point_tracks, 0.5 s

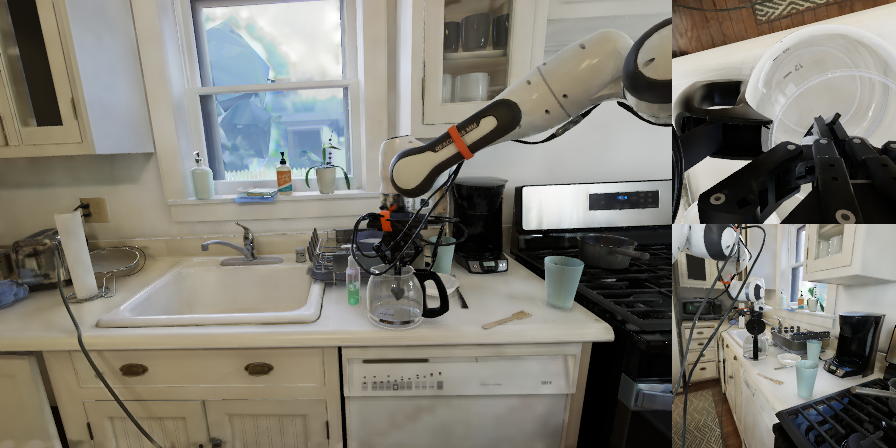R 162 133 851, 5 98 20, -96 -1 28, 6. Camera 453, -4 -97 -23
0: (397.6, 230.2, 0.827)
1: (403.2, 275.3, 0.848)
2: (393.0, 274.8, 0.855)

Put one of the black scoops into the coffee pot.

0: (396.0, 231.5, 0.831)
1: (400.0, 275.9, 0.856)
2: (392.3, 275.4, 0.862)
